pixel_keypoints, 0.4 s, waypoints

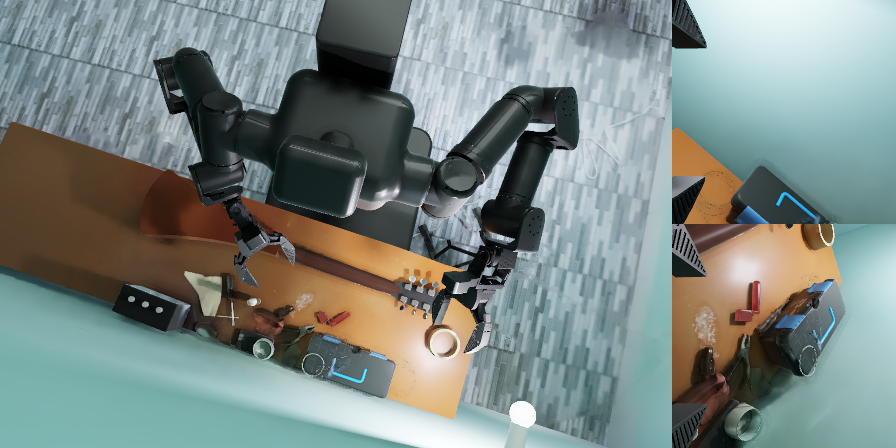R -163 151 1339, 41 77 49, -84 52 -11, 108. L 274 290 1165, -28 90 33, -47 -42 77, 108. Camera 1494, 0 -17 -99

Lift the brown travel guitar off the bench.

R454542499491543519467600511 L634616478608667477626706451
